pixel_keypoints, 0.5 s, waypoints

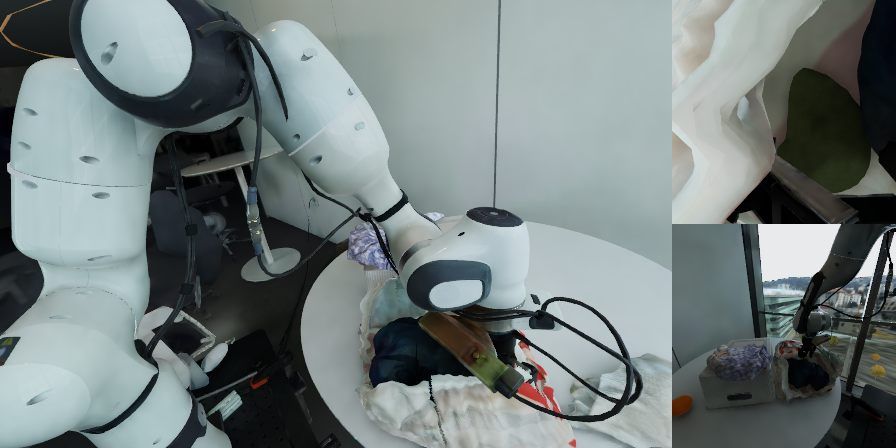R 285 294 511, 20 90 39, -41 -29 86, 77. Camera 564, -20 -90 -39

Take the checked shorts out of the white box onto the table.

R646507361676629356620582389
